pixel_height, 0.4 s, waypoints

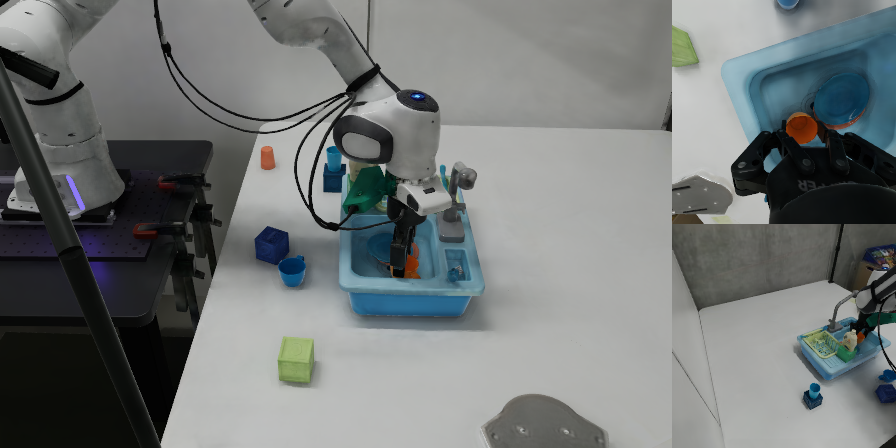R 127 767 913, -2 100 -1, 30 1 96, 55. Camera 846, 0 59 81, 100 0 0

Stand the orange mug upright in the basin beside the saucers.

R406268070501500498460
